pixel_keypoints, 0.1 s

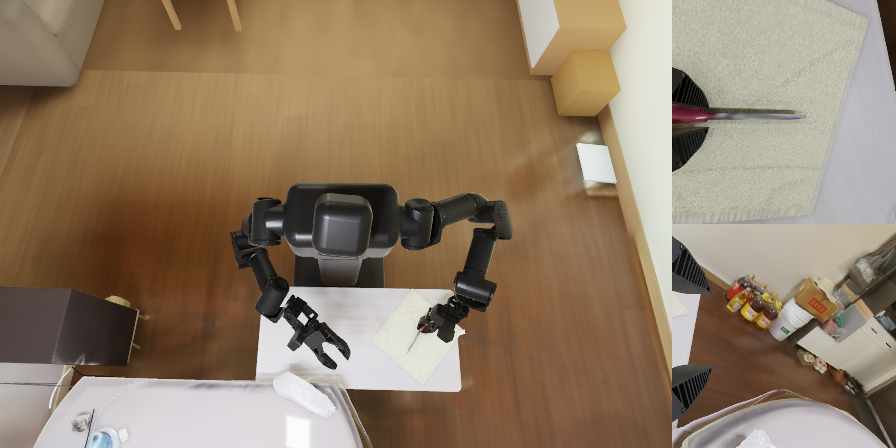R 19 460 1301, 68 73 1, -67 61 42, 60. L 337 405 1525, -46 53 71, -79 -60 -7, 14. Camera 1595, 0 -33 -94

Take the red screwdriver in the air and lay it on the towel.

R482666500515696498497714501 L605639498583653498587658497
